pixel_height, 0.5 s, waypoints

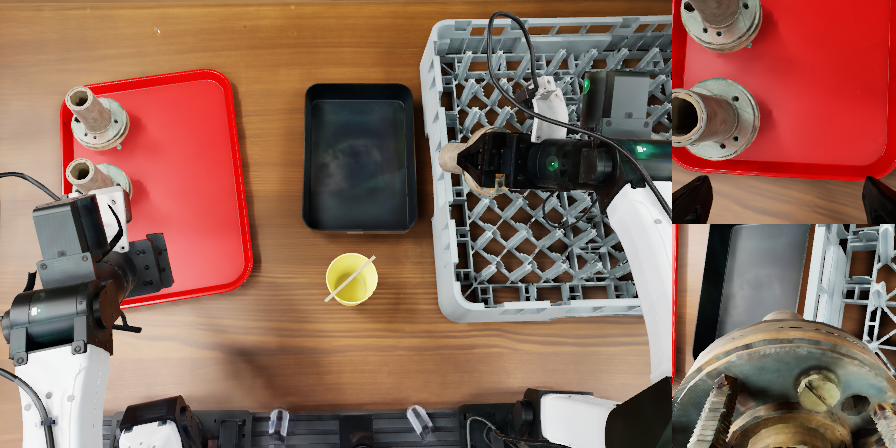R 212 703 312, -49 78 39, 87 46 17, 93. L -270 727 183, -11 88 45, 98 2 20, 76. Camera 909, 0 95 30, 100 0 0

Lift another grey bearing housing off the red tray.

R531149210497474467459 L073247181503468499501
